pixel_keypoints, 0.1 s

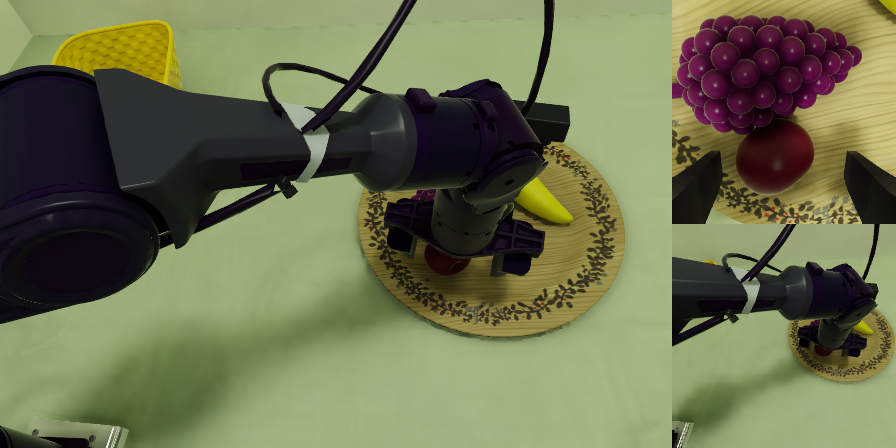R 126 34 527, 11 41 90, 96 20 -21, 82. Camera 511, -11 -54 -83

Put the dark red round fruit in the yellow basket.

R625474522584537510641555527
